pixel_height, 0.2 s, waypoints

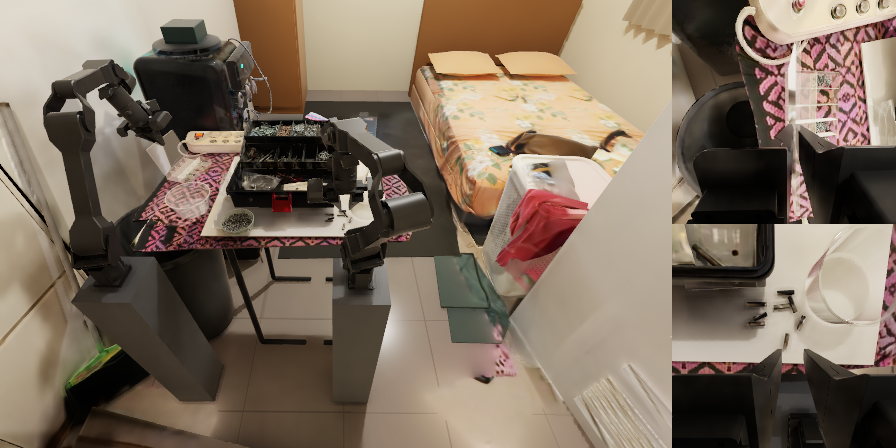R 27 557 628, 3 98 19, 100 -4 3, 19. L -572 535 917, 32 94 13, 93 -28 -24, 1. Camera 628, 0 70 71, 100 0 0

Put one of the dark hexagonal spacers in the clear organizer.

R344217037507515502501 L161143092500500500499
